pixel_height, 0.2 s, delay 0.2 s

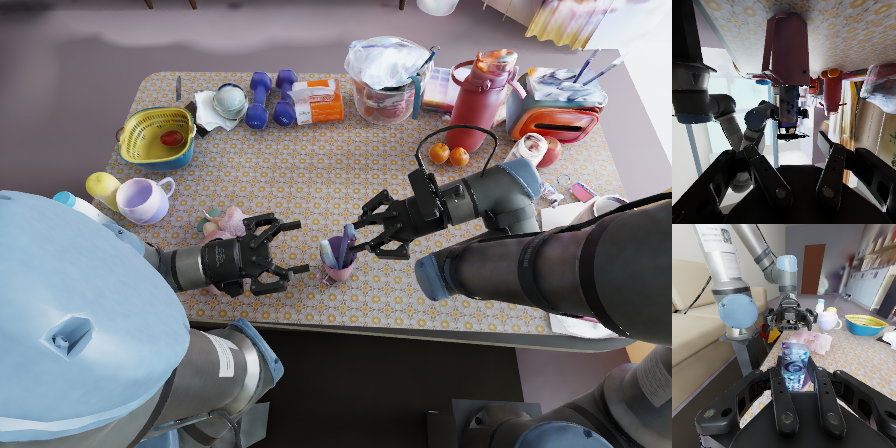R 16 596 263, -92 32 -20, -21 -1 98, 39. L -72 576 241, 98 3 21, -21 0 98, 80. Camera 757, -2 90 44, 100 3 0

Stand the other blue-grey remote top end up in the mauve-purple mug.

R353239156500500500461 L305245181500500500499
